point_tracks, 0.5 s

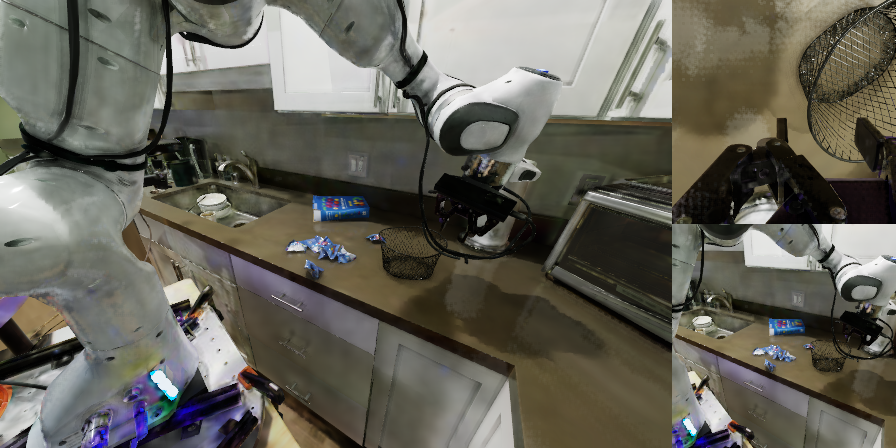R 297 22 582, -3 72 69, -73 -48 48, 53. Camera 448, 1 -89 -45
0: (474.2, 194.3, 0.500)
1: (467.7, 240.3, 0.565)
2: (439.5, 225.8, 0.600)

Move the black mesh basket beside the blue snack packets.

done
